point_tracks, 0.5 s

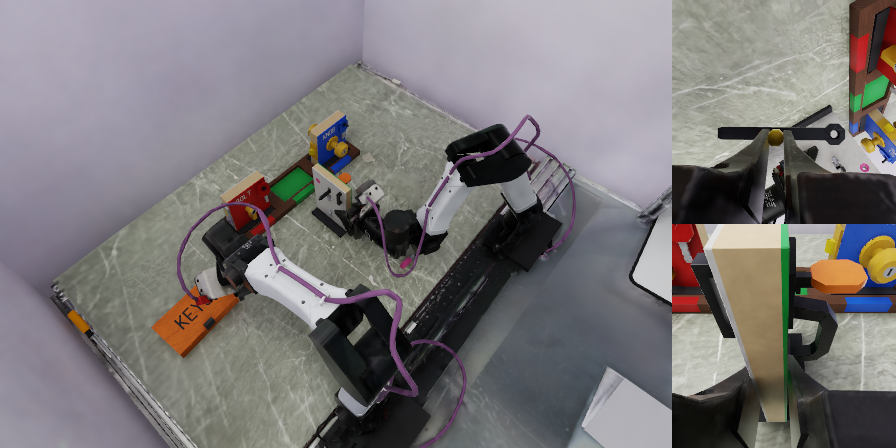R 13 -37 1050, -70 -58 41, 71 -61 35, 20. L -141 95 917, -13 17 98, -41 -91 11, 13. Camera 939, 0 -54 -84
0: (377.3, 238.1, 1.001)
1: (335.6, 213.9, 1.043)
2: (347.0, 204.3, 1.057)
10: (269.3, 263.4, 0.799)
11: (267.9, 261.0, 0.918)
12: (273.8, 274.9, 0.915)

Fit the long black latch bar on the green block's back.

0: (363.4, 246.4, 0.945)
1: (321.1, 217.9, 0.981)
2: (327.0, 212.9, 0.990)
10: (255.8, 254.1, 0.766)
11: (268.0, 254.0, 0.886)
12: (274.5, 260.8, 0.883)
